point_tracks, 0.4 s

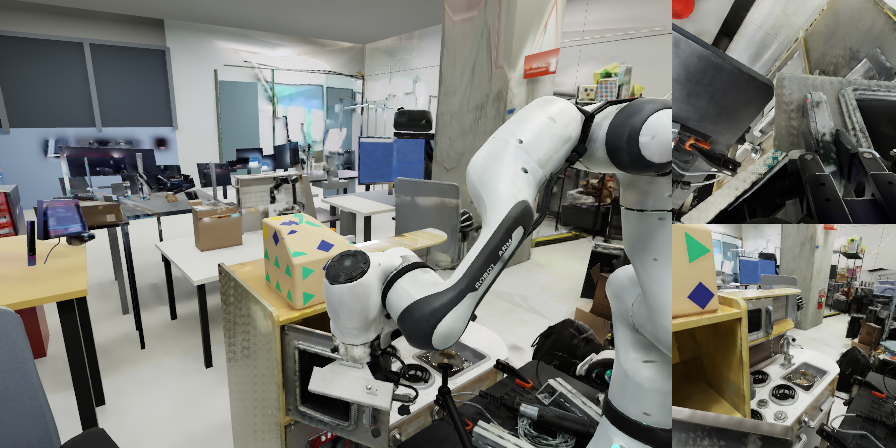R 63 341 754, 14 82 56, -94 -7 32, 20. Camera 853, 0 -97 -26
0: (362.1, 359.9, 0.687)
1: (378.2, 400.0, 0.747)
2: (358.2, 395.7, 0.760)

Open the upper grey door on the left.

0: (332.1, 376.0, 0.643)
1: (348.5, 419.6, 0.700)
2: (338.7, 415.6, 0.710)
